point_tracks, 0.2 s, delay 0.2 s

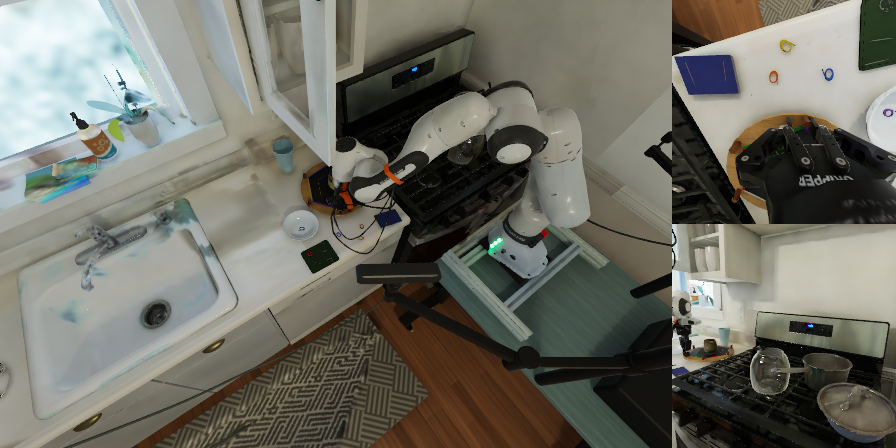R 34 -58 1232, 2 53 85, -95 28 -15, 34. Camera 1056, 0 -53 -85
0: (344.6, 190.4, 1.131)
1: (351.0, 207.5, 1.236)
2: (338.0, 211.2, 1.228)

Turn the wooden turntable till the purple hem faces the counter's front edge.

0: (366.5, 178.9, 1.150)
1: (369.1, 194.8, 1.261)
2: (359.3, 201.9, 1.243)
